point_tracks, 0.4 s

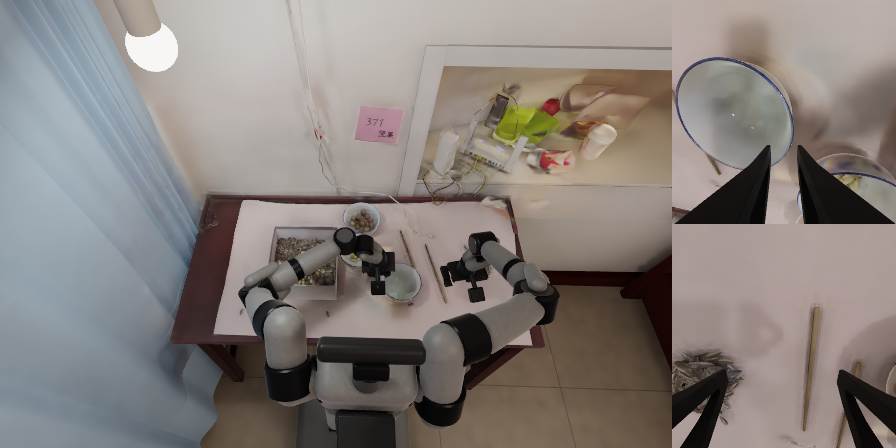R 406 189 1328, 2 55 84, -98 16 -8, 89. L 149 165 1312, 22 55 81, -97 7 21, 22. Camera 1300, -1 -55 -83
0: (468.6, 264.5, 1.228)
1: (475.0, 278.6, 1.333)
2: (443.2, 284.3, 1.323)
10: (376.9, 257.1, 1.215)
11: (375.4, 275.0, 1.316)
12: (388.2, 274.4, 1.308)

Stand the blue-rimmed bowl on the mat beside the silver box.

0: (468.6, 264.5, 1.228)
1: (475.0, 278.6, 1.333)
2: (443.2, 284.2, 1.323)
10: (376.7, 257.7, 1.223)
11: (375.4, 275.5, 1.325)
12: (388.2, 274.9, 1.316)
